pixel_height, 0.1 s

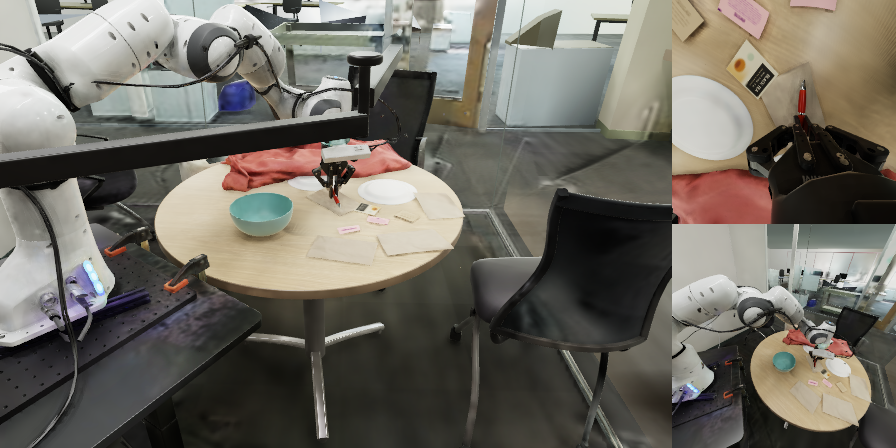R -8 602 1263, -1 100 2, -95 -1 -30, 11. Camera 632, 0 49 87, 100 0 0

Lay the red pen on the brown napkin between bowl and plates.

R334195022499496498489
